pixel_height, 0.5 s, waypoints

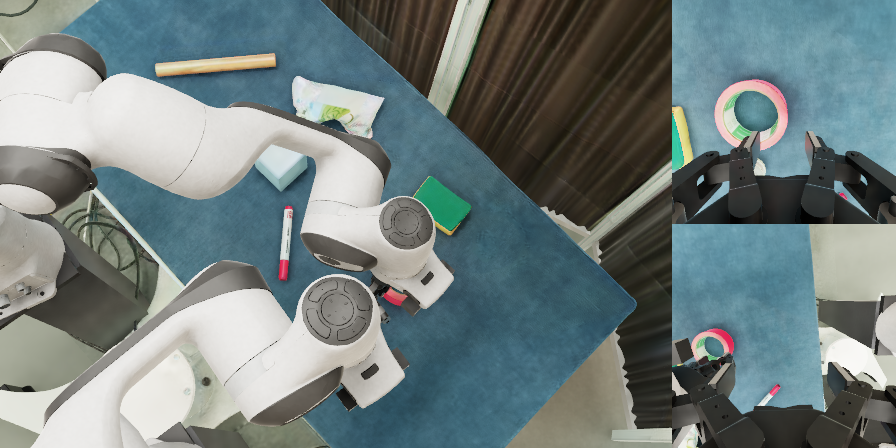R 12 1051 129, 2 100 1, -80 2 -59, 85. L 95 1247 270, 1 100 -1, -69 0 -72, 44. Camera 1364, 0 96 28, 100 0 0

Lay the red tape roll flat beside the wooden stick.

L391284091500500500501
